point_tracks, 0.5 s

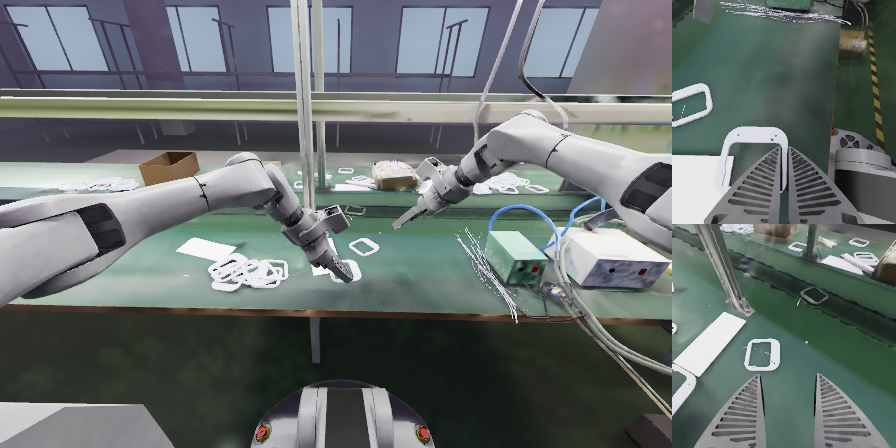R 216 -9 848, -38 43 82, 79 -31 53, 69. L 31 144 738, 52 66 54, 22 51 -83, 6. Base. Camera 551, 1 -86 -50
0: (430.4, 201.9, 0.749)
1: (395.5, 225.5, 0.824)
2: (414.1, 216.9, 0.871)
10: (323.4, 250.1, 0.673)
11: (348.6, 280.2, 0.727)
12: (346.2, 273.7, 0.749)
base: (0.000, 0.000, 0.000)

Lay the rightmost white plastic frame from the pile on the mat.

0: (429.9, 203.3, 0.749)
1: (394.8, 227.1, 0.823)
2: (413.6, 218.3, 0.871)
10: (345.4, 252.6, 0.675)
11: (370.6, 280.8, 0.729)
12: (368.2, 275.9, 0.746)
